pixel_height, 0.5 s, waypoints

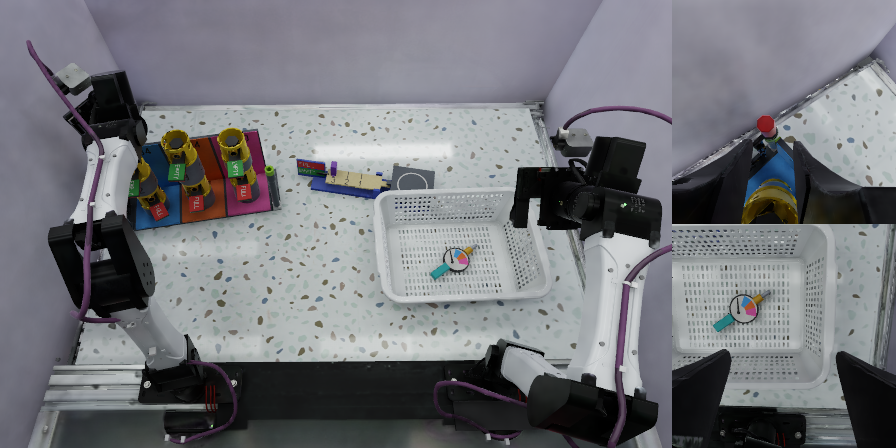R 366 701 415, -2 77 64, 100 1 2, 84. L -487 731 618, -75 44 49, 55 -1 84, 35. Camera 967, 0 87 49, 100 0 0

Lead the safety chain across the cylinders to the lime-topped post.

R539212266500500500501 L097143201499501500495
